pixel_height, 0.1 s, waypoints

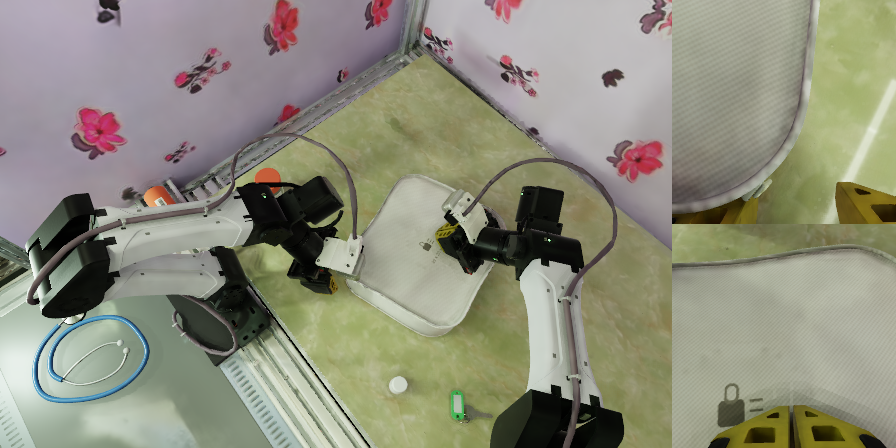R 194 736 311, -61 66 45, 61 2 79, 0. L -2 767 241, 50 83 -25, -35 -7 -94, 36. Camera 837, 0 91 41, 100 0 0

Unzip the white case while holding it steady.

R440248075496501499500 L350266088506469490501
